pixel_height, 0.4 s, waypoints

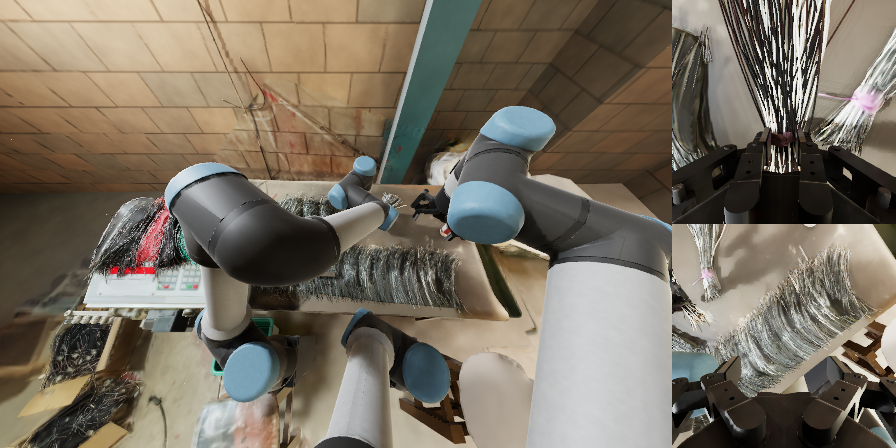R 259 445 249, 2 100 1, 73 -1 -68, 85. L 97 729 482, 0 100 0, 100 0 -9, 22. Camera 795, 0 86 50, 100 0 0

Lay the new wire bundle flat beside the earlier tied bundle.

R431227350 L356218028500500500478
